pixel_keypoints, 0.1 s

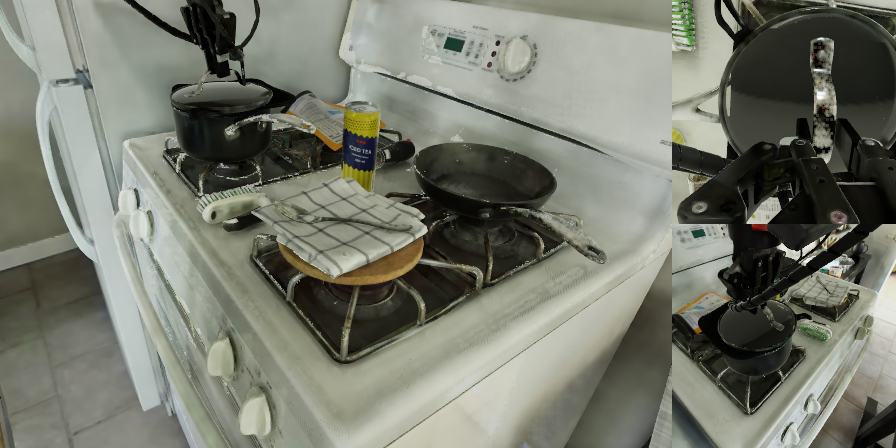R -190 -253 710, 6 80 59, -64 -42 64, 26. Camera 351, 4 -85 -53

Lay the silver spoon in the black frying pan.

R366149511394275504376263520
